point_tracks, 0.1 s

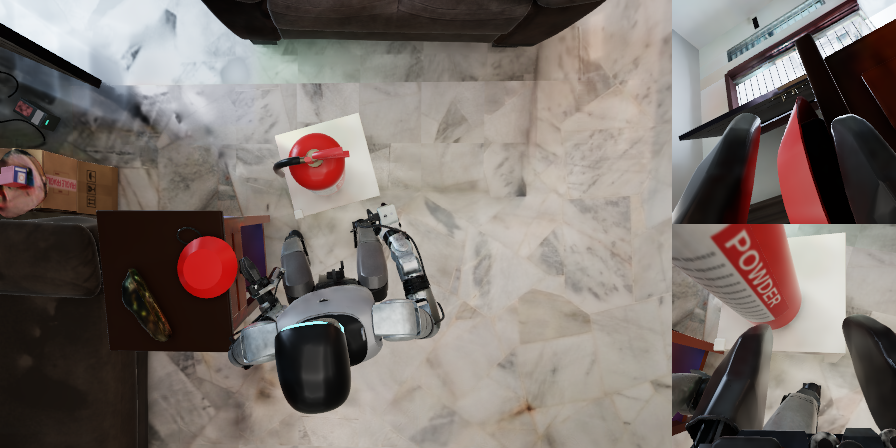R 120 -45 1085, -29 -69 66, 94 -34 6, 39. L -263 108 1055, -50 -86 -6, -44 20 87, 40. Camera 1800, -3 3 -100
0: (392.9, 238.2, 1.006)
1: (367.5, 212.2, 1.083)
2: (386.2, 205.4, 1.087)
10: (265.5, 297.5, 1.062)
11: (241.8, 262.9, 1.082)
12: (246.5, 260.6, 1.029)

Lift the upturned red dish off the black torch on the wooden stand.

0: (393.4, 240.9, 1.013)
1: (369.4, 214.6, 1.092)
2: (388.4, 207.9, 1.093)
10: (265.1, 301.5, 1.066)
11: (241.6, 266.5, 1.082)
12: (247.5, 264.5, 1.031)
